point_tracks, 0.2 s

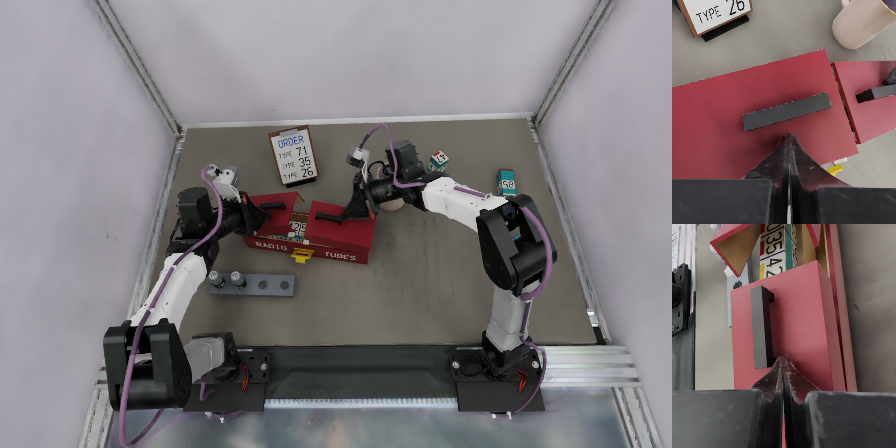R 20 -25 961, -92 22 34, 19 -52 84, 0. L -167 -24 943, 59 -44 68, 79 16 -59, 0. Camera 965, -5 -49 -87
0: (391.7, 202.3, 0.920)
1: (343.6, 216.0, 0.952)
2: (344.9, 211.9, 0.969)
10: (227.0, 237.1, 0.861)
11: (269.0, 214.6, 0.937)
12: (263.2, 213.4, 0.949)

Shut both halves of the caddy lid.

0: (386.6, 206.1, 0.942)
1: (341.6, 219.0, 0.989)
2: (343.7, 214.8, 1.005)
10: (239.5, 243.9, 0.889)
11: (276.9, 223.3, 0.974)
12: (270.8, 222.6, 0.984)
